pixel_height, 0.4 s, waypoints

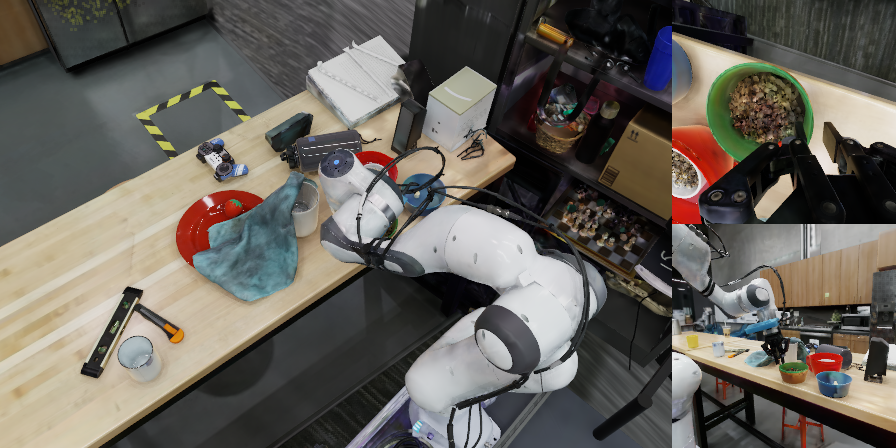R 59 1172 787, 16 97 17, -59 24 -77, 24. Camera 1246, 0 82 57, 100 0 0

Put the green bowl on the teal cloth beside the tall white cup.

R359235067501499502501
